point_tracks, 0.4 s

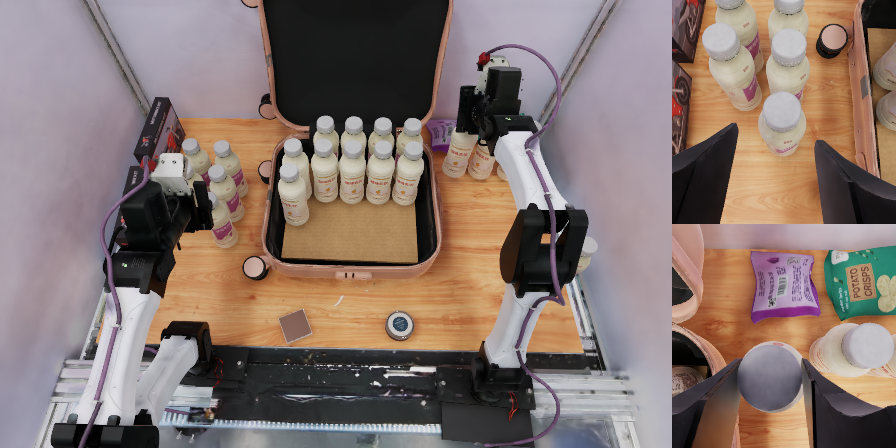R 316 -248 993, 1 -46 89, 100 -1 -2, 41. L -291 -45 866, 4 -59 81, 100 3 -3, 57. Camera 961, -2 -51 -86
0: (485.4, 132.2, 0.886)
1: (457.1, 118.8, 0.993)
2: (483.0, 118.5, 0.992)
10: (173.7, 238.1, 0.769)
11: (212.7, 202.5, 0.864)
12: (175.7, 201.5, 0.867)

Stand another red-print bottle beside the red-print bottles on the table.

0: (482.7, 130.7, 0.918)
1: (460.8, 109.0, 1.014)
2: (479.4, 109.0, 1.013)
10: (173.7, 238.1, 0.769)
11: (212.6, 202.6, 0.865)
12: (175.8, 201.6, 0.867)
